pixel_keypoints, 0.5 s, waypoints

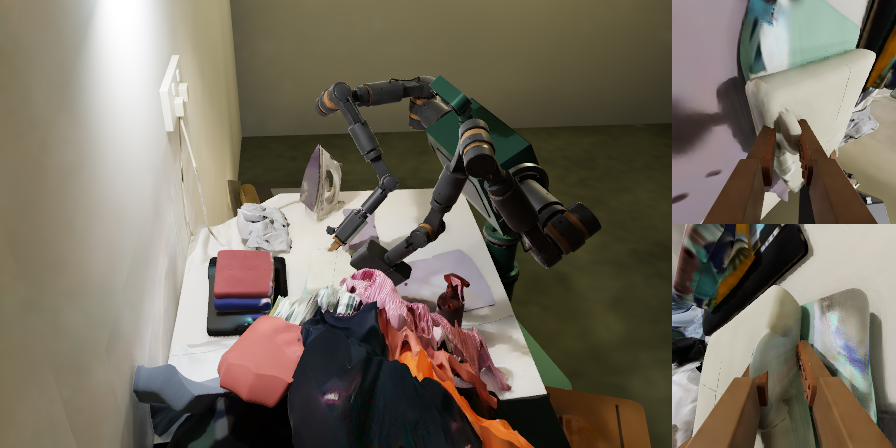R -22 88 2016, -66 75 5, 12 4 99, 15. L 65 161 1894, -52 45 72, -80 -56 -23, 13. Camera 1264, 0 -83 -56

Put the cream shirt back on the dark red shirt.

R518494497491540499492540494 L547554496519577497526584496
